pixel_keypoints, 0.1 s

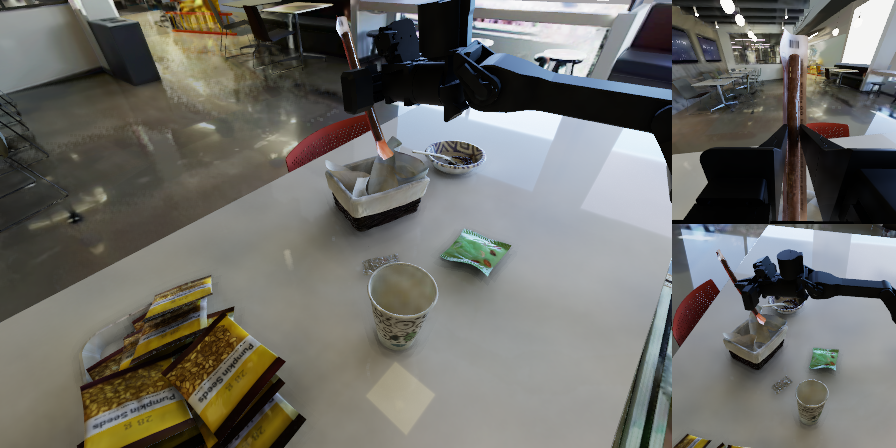R 47 -261 573, -60 -36 71, 79 -41 45, 11. Camera 447, -6 -76 -65

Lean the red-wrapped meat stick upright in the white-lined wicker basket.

R573293495518287497527285489
